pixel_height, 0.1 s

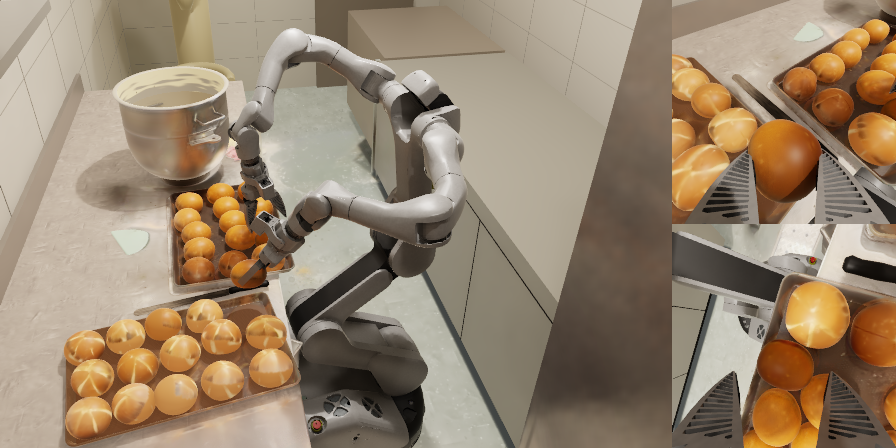R -227 1119 1648, 14 99 8, -84 16 -52, 115. L -243 1092 1349, -55 80 24, 44 3 90, 83. Base. Camera 1227, 0 56 83, 100 0 0

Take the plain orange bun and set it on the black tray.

R267222106500500501502 L251287105503494501498
